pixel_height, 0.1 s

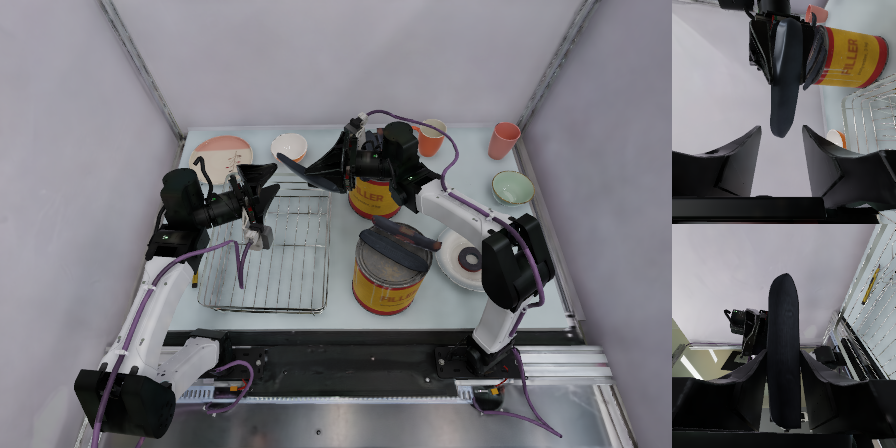R -63 620 495, -99 4 11, 5 100 7, 38. L -142 608 475, 89 13 45, -4 98 -20, 50. Camera 953, -2 86 52, 100 2 0

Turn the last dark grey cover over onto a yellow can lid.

R328193323525496484487 L272185346480507480501
